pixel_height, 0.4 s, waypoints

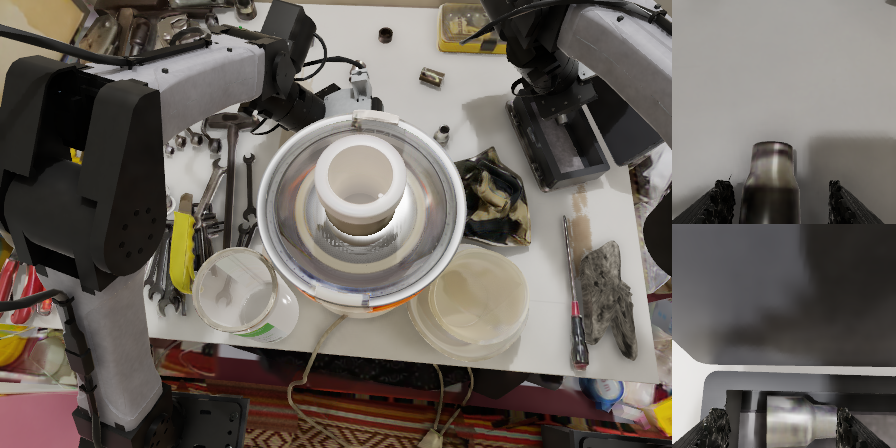R 313 541 382, 58 79 20, 22 8 -97, 43. L 6 577 320, 65 75 -8, -8 -4 -100, 39. Camera 600, -4 94 33, 100 4 0

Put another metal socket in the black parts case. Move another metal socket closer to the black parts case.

R560076094493478513499 L337106077510471506501
